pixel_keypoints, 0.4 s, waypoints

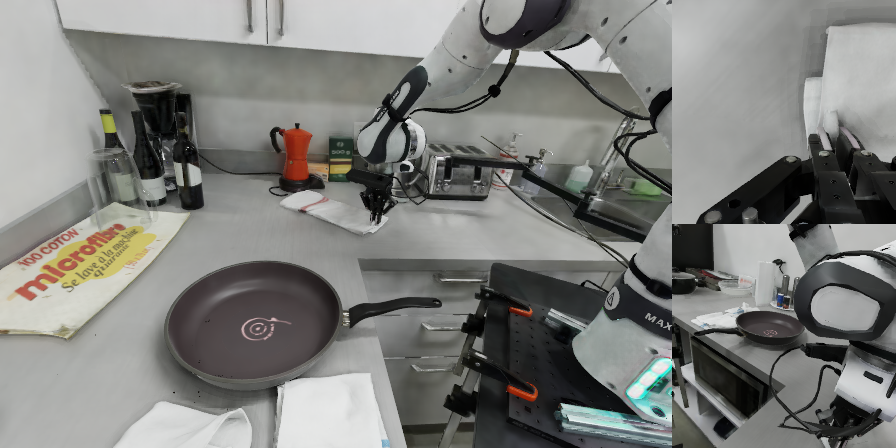R 126 -11 1039, -5 90 44, -78 -31 54, 9. Camera 482, 7 -89 -46

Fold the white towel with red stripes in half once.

R562414440557472450552469445
